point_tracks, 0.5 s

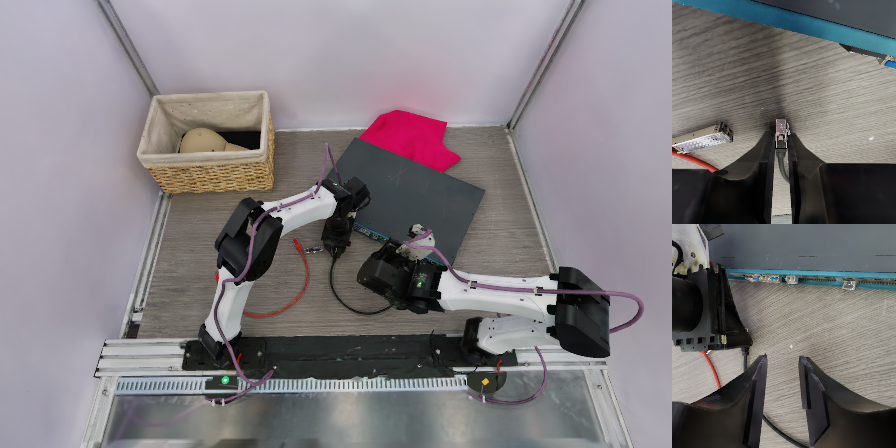R 111 83 910, -1 -47 88, 86 45 25, 25. L 2 77 1037, 6 44 90, 96 21 -17, 9. Camera 951, -3 -50 -87
0: (387.2, 287.9, 0.804)
1: (373.3, 253.6, 0.904)
2: (388.2, 261.3, 0.916)
10: (334.0, 233.8, 0.929)
11: (341.8, 252.3, 1.035)
12: (331.9, 250.1, 1.040)

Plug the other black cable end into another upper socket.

0: (386.0, 290.5, 0.805)
1: (371.6, 254.9, 0.903)
2: (386.5, 262.4, 0.915)
10: (333.0, 226.4, 0.900)
11: (340.8, 247.1, 1.004)
12: (333.8, 245.5, 1.008)
